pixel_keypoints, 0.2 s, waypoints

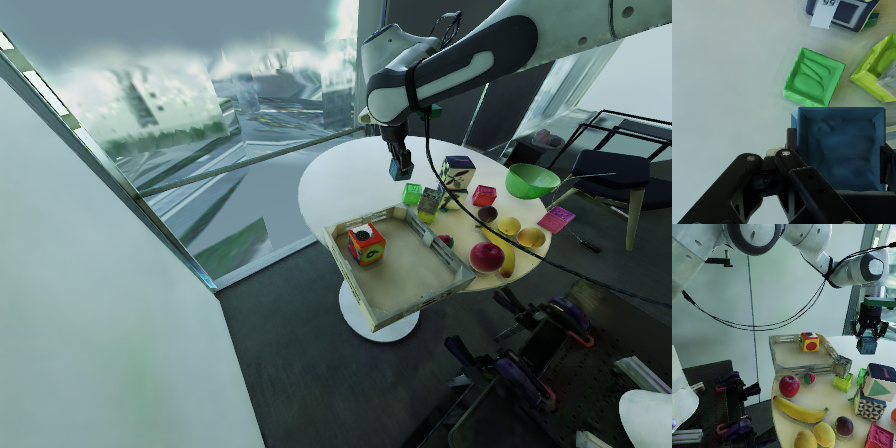R 207 -179 683, 36 60 72, 18 71 -68, 50. Camera 516, -1 -69 -72

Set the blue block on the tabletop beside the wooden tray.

R550388573553429548557436591
